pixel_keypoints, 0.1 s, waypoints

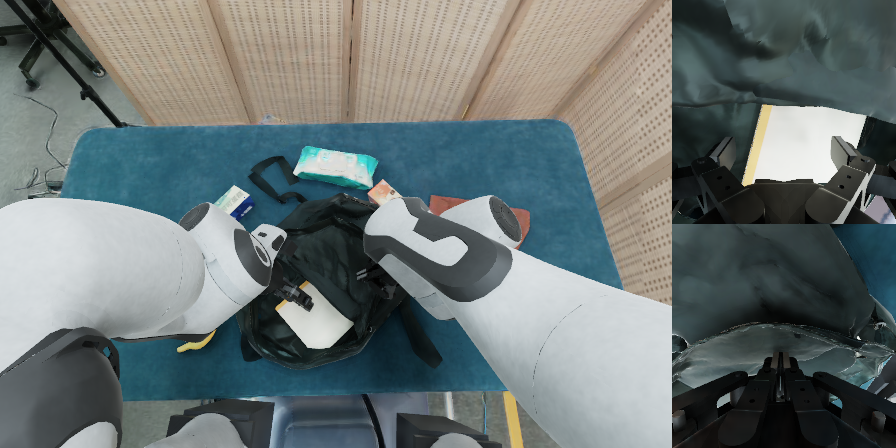R 61 104 740, -51 34 79, 4 93 -38, 1. L -93 170 814, 42 55 72, 76 21 -61, 85. Camera 856, -1 -38 -93

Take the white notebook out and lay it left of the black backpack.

R567554514530572512531582515 L431578500477624500445601500
